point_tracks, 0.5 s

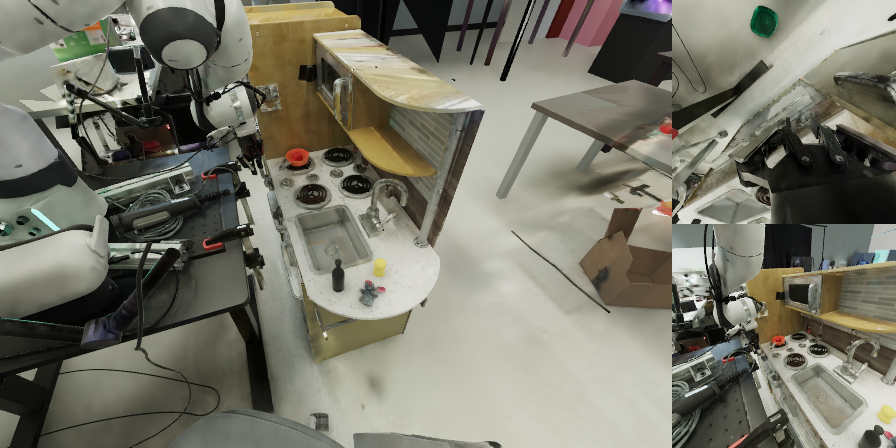R -297 -207 1113, 11 72 69, 33 -68 66, 40. Camera 662, 0 -70 -71
0: (247.2, 139.7, 1.031)
1: (253.1, 173.4, 1.093)
2: (261.2, 164.6, 1.133)

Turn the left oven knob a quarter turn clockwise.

0: (248.6, 143.1, 1.044)
1: (254.4, 176.2, 1.107)
2: (262.4, 167.2, 1.146)
